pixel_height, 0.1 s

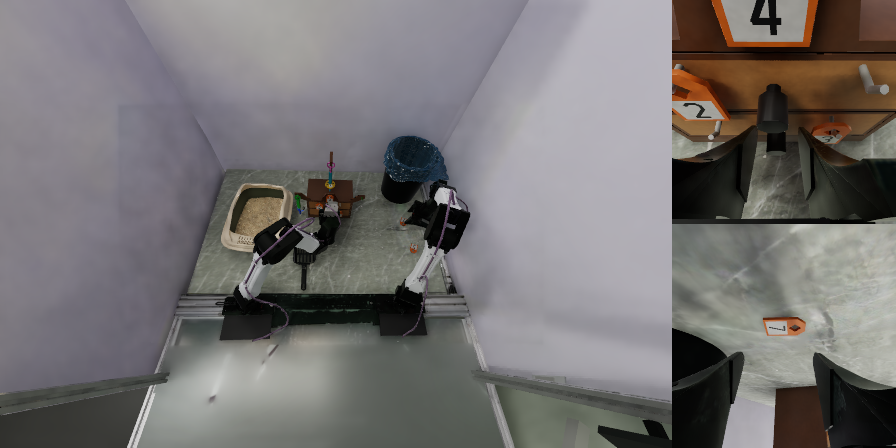R 405 905 577, -12 99 7, -39 2 -92, 72. L 7 899 584, 2 18 98, 100 0 -2, 40. Camera 957, 4 86 50, 100 -4 0

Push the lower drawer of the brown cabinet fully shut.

R409218050499499500501 L329212063502500499499
